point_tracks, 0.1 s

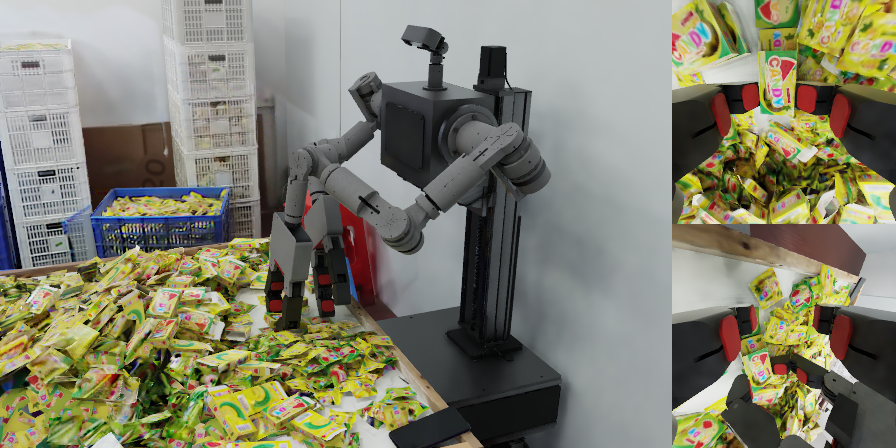R -5 215 1795, 14 93 -34, 31 -37 -88, 106. L -145 262 1786, -14 91 39, 32 42 -85, 25. Camera 883, 0 -94 -34
0: (327.8, 262.7, 1.836)
1: (326.8, 312.1, 1.850)
2: (341.7, 299.6, 1.740)
10: (285.4, 284.0, 1.739)
11: (282.7, 328.9, 1.767)
12: (278.3, 319.5, 1.805)

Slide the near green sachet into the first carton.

0: (326.4, 264.6, 1.837)
1: (326.3, 314.0, 1.852)
2: (340.6, 301.4, 1.741)
10: (286.0, 283.9, 1.741)
11: (282.9, 327.5, 1.775)
12: (279.5, 320.2, 1.804)
